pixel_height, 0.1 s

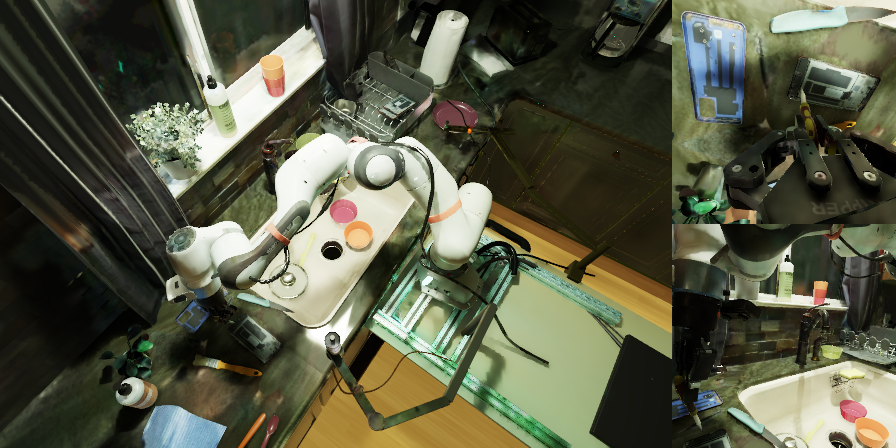R -324 1072 338, 4 98 -20, 91 -12 -40, 19. Camera 1182, 0 85 52, 100 0 0

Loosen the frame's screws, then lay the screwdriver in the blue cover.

R219317112510530503481
